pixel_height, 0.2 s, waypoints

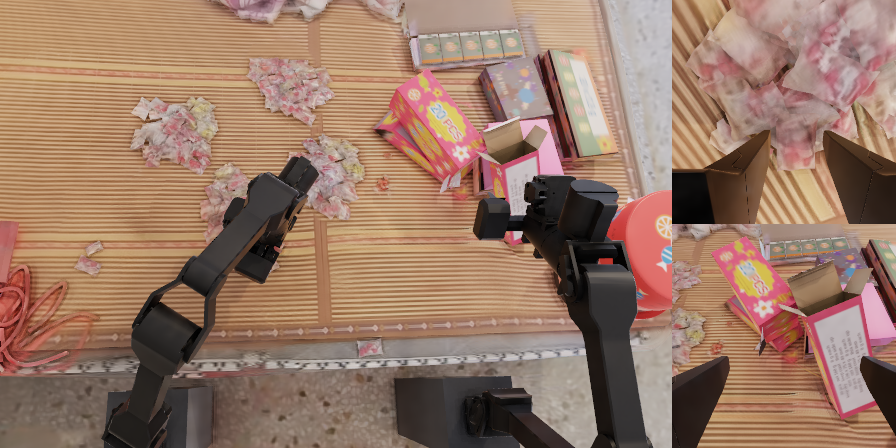R 388 757 280, -4 69 72, 100 1 4, 86. L -9 992 253, -2 100 -4, 41 4 91, 35. Camera 1012, 11 95 28, 99 -12 0

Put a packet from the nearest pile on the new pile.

R517199255500500500500 L272244015500500500499
